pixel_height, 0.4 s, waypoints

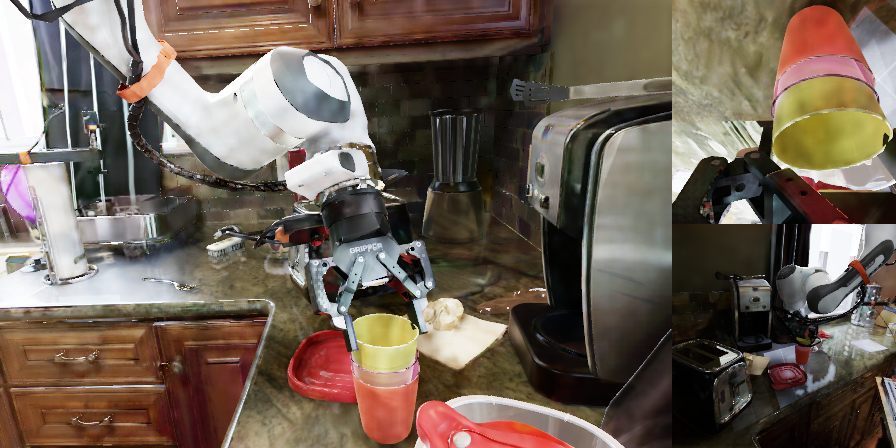R 42 242 397, 18 84 -51, 95 -1 32, 77. Camera 365, -1 27 96, 100 5 0

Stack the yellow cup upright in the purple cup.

R392348112502499498460
